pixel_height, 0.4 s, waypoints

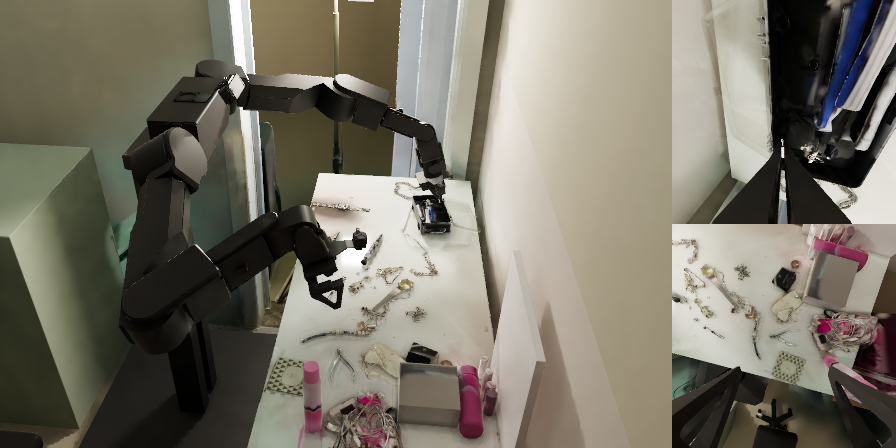R -8 825 976, 33 94 6, 16 0 -99, 99. L 317 1014 1624, 26 97 1, -96 26 -8, 3. Camera 1062, 0 56 83, 100 0 0

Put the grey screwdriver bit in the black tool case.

R332287237500500500499 L438200043501500501499
